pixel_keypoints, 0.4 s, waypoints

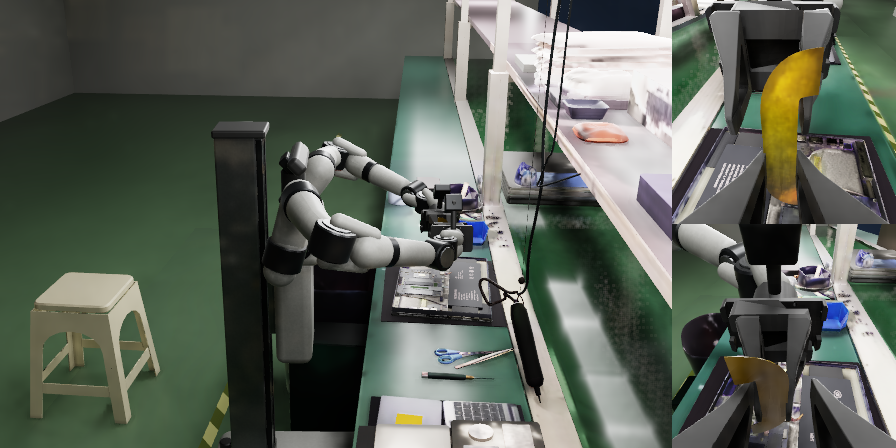R 283 16 1856, 3 -22 98, 100 1 -2, 35. L 277 36 1884, -1 51 -86, -100 0 1, 18. Base. Camera 832, 0 -94 -34

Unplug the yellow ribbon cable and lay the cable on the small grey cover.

R616528501597510501621511501 L602486500600521500613521500 B500500500
